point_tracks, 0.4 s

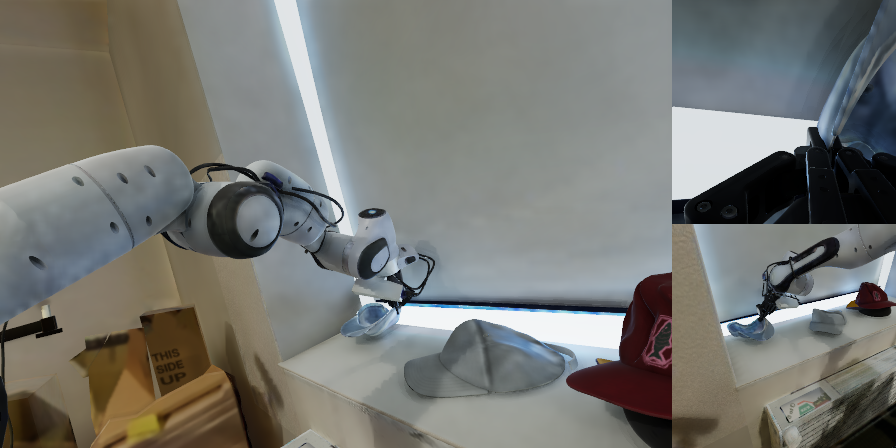R 181 253 977, 28 83 48, -83 -5 55, 6. Camera 323, -27 -96 3
0: (388.9, 278.8, 0.919)
1: (401.0, 310.0, 0.970)
2: (392.8, 308.3, 0.985)

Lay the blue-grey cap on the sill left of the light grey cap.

0: (384.4, 268.4, 0.903)
1: (396.1, 300.5, 0.955)
2: (389.7, 299.3, 0.966)
